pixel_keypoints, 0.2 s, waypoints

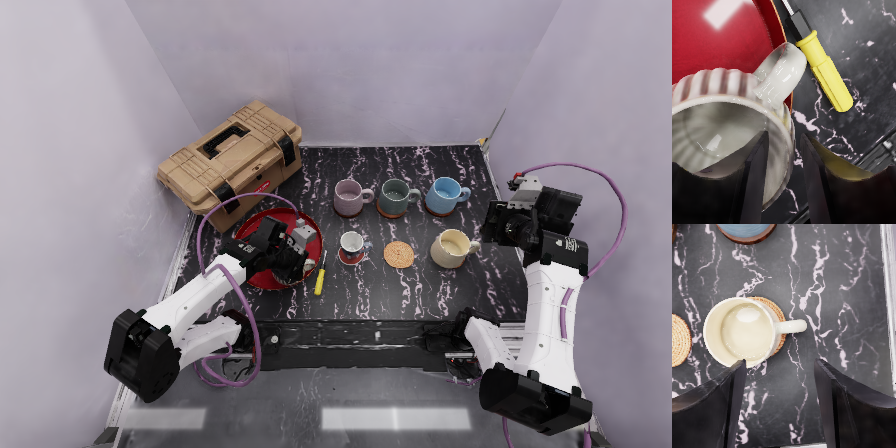R 405 13 718, 8 -28 96, 100 7 -7, 51. L -114 145 830, 49 21 85, 72 45 -53, 23. Camera 852, -3 -51 -86

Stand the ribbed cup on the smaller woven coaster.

R682533500641506500673509500 L435567503465575509460569496
